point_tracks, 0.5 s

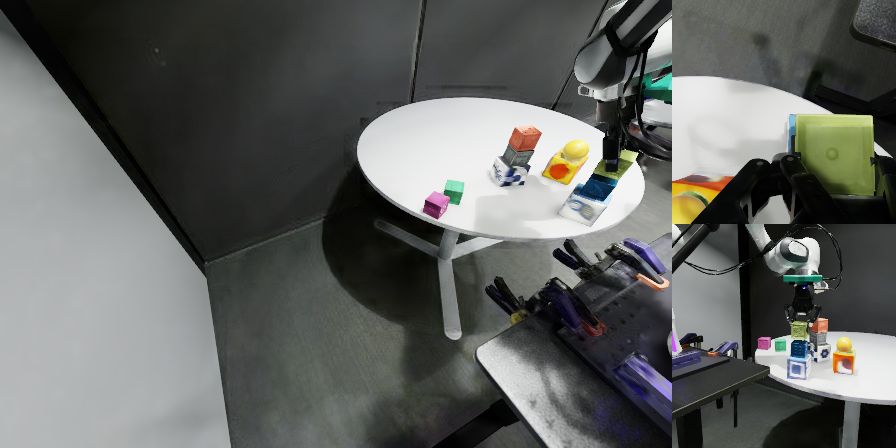R 698 -153 674, 37 83 42, -70 54 -46, 49. Camera 598, -7 -70 -71
0: (618.5, 115.2, 0.623)
1: (617.9, 157.1, 0.690)
2: (611.5, 169.3, 0.658)

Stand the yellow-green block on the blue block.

0: (615.6, 120.1, 0.631)
1: (613.3, 164.6, 0.689)
2: (610.7, 169.7, 0.675)
